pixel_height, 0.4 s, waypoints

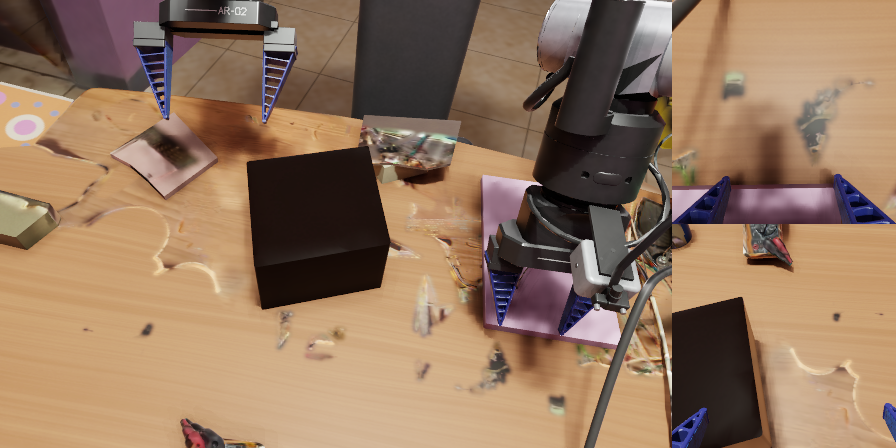R -116 356 419, -1 61 -79, -100 1 2, 103. L 225 473 237, -7 88 -46, -99 0 16, 62. Camera 519, 3 79 61, 100 -4 0

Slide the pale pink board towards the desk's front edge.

L533335023500500500499
